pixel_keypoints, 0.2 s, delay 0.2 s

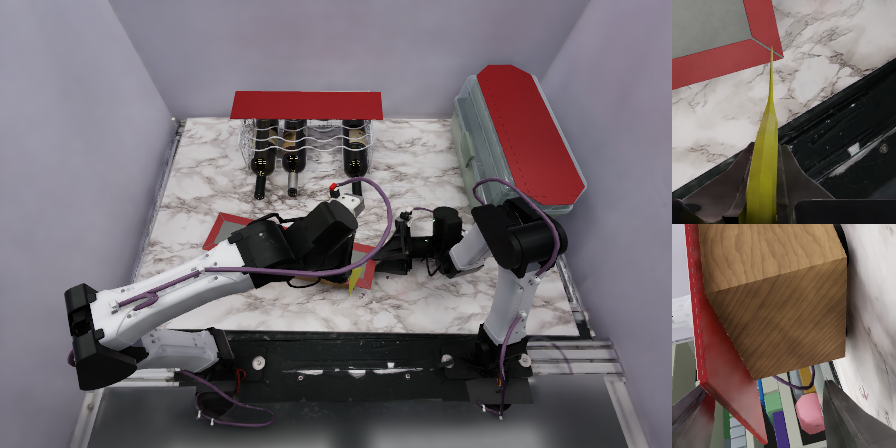R 104 91 867, -98 5 17, 16 62 77, 49. L 20 86 690, 49 4 87, 84 23 -49, 7. Camera 852, 0 -49 -87

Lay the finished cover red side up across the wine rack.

R583539501535533479535552495 L482571512518564514509559509
